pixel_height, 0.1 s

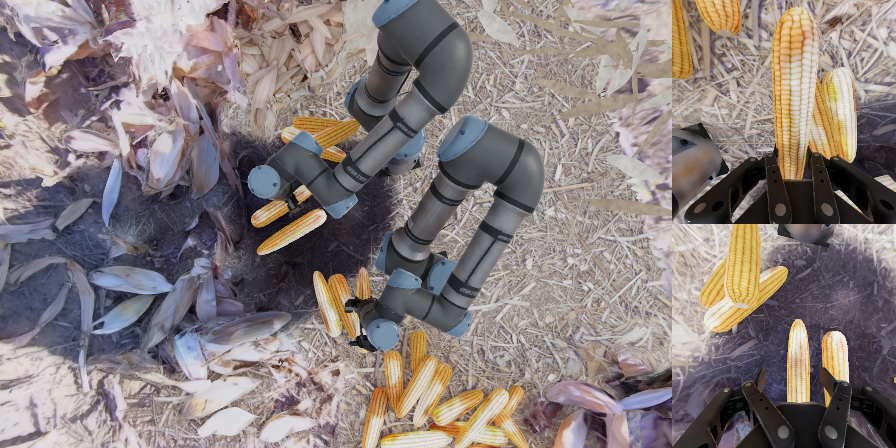R -134 1356 170, 9 99 6, 51 0 -86, 85. L 95 1388 -163, -9 98 16, -100 -9 -1, 40. Camera 1469, 1 100 5, 100 -1 0

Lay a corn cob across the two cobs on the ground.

R305162146497503506501 L341279107502485498460
